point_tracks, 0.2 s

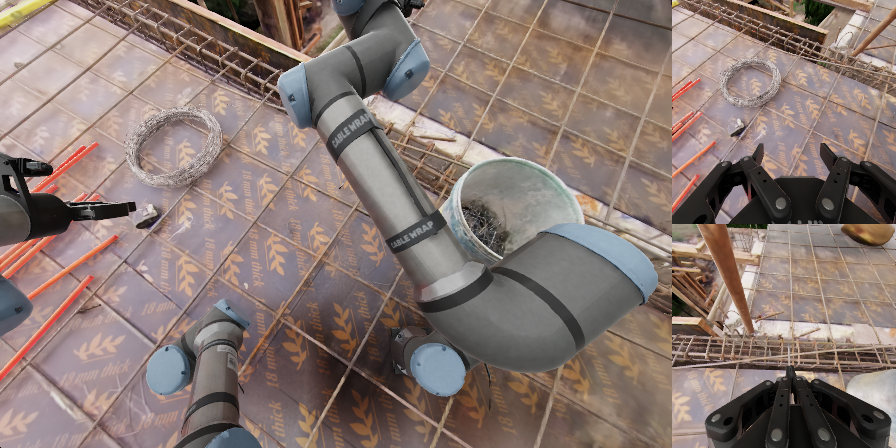R 127 -388 600, 34 -16 93, 86 46 -23, 3. L -495 -40 511, 3 -20 98, 100 2 -3, 87. Camera 886, -3 -30 -95
0: (376.2, 52.4, 0.489)
1: (380.2, 75.7, 0.603)
2: (388.1, 78.4, 0.598)
10: (47.6, 214.1, 0.394)
11: (138.9, 206.3, 0.510)
12: (92.7, 205.7, 0.513)

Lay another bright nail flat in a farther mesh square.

0: (332.4, 67.9, 0.578)
1: (343.7, 84.5, 0.691)
2: (349.4, 86.8, 0.687)
10: (47.5, 214.1, 0.394)
11: (139.0, 206.3, 0.509)
12: (92.5, 205.7, 0.513)
